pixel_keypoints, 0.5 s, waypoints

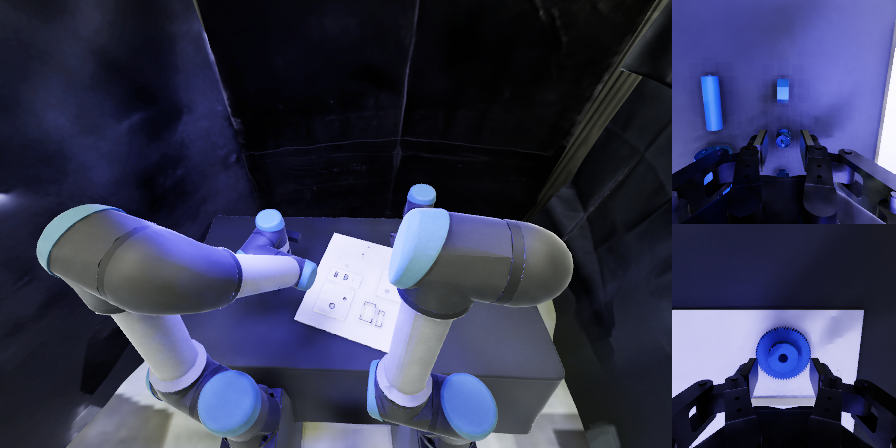R 252 106 1049, 3 66 75, 94 24 -24, 46. L -182 176 1049, 2 65 76, 94 24 -23, 30. Camera 932, -2 -65 -76

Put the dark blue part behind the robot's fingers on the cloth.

R575519519559546519579554517 L444545500456577500443571500
